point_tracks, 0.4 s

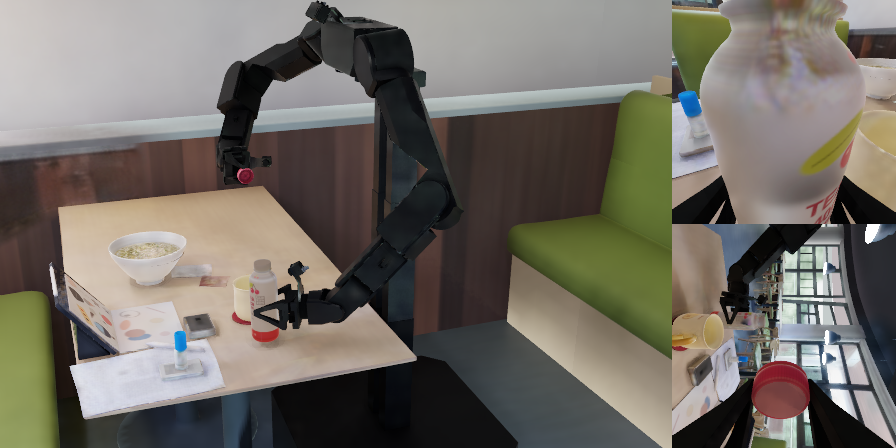R -239 -128 2090, 39 36 -85, 3 -92 -38, 40. L -167 186 1798, -99 3 13, 11 -34 93, 59. Base. Camera 879, 0 -94 -34
0: (231.6, 161.3, 2.192)
1: (244.4, 185.8, 2.102)
2: (244.1, 164.0, 2.079)
10: (314.5, 306.1, 1.783)
11: (265.1, 299.5, 1.835)
12: (258.2, 314.7, 1.761)
base: (0.000, 0.000, 0.000)

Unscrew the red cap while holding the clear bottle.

0: (231.7, 167.0, 2.197)
1: (244.8, 178.5, 2.093)
2: (244.4, 171.0, 2.087)
10: (314.4, 310.7, 1.785)
11: (263.4, 307.5, 1.819)
12: (259.9, 315.2, 1.782)
